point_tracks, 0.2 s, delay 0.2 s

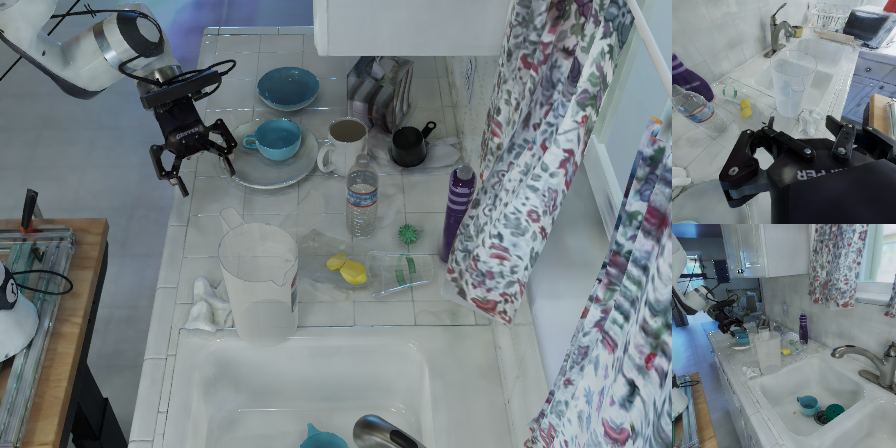R -222 -67 1364, 45 89 -2, -84 41 -35, 88. Camera 1174, -1 -66 -75
0: (181.3, 126.4, 1.366)
1: (238.1, 174.7, 1.383)
2: (183.4, 198.8, 1.345)

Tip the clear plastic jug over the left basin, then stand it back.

0: (183.5, 124.3, 1.365)
1: (240.4, 172.5, 1.381)
2: (185.9, 196.5, 1.343)
